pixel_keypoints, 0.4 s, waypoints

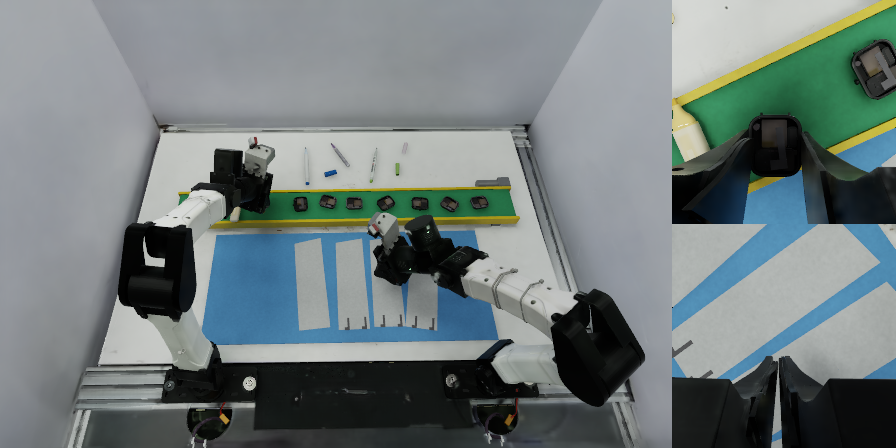R 100 107 950, -66 5 75, 55 -64 53, 0. L -196 -65 1064, 30 -16 94, 91 34 -23, 36. Camera 962, -1 -52 -86

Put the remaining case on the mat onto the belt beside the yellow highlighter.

R584571500540573500545564500 L401466523433464520418455519
